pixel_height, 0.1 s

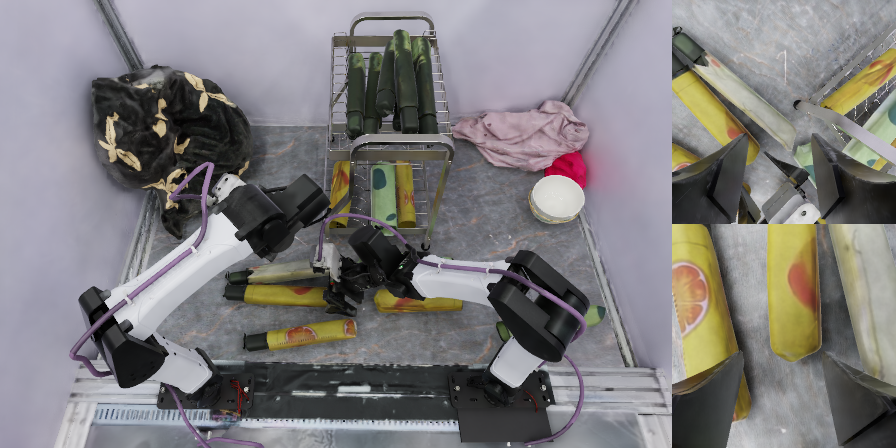R -33 900 353, -80 60 1, 8 8 99, 65. L -133 718 416, -30 75 59, 59 -34 73, 51. Camera 962, -2 86 51, 100 2 0

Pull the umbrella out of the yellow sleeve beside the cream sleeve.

R321288079508498506501 L265244212486489494501
